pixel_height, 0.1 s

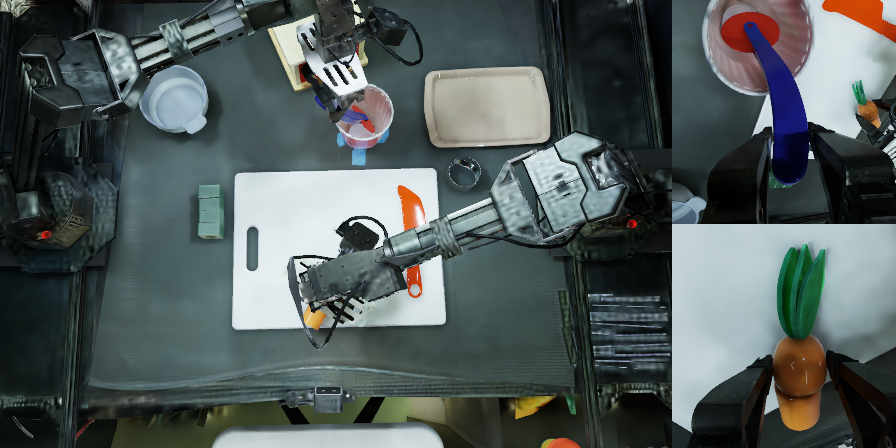R -21 956 65, 0 100 0, 84 0 -55, 39. L -12 810 344, 7 94 -32, 43 -32 -85, 26. Camera 982, 0 98 20, 100 0 0

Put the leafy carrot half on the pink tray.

R326299026500500500461 L327103209507500489474
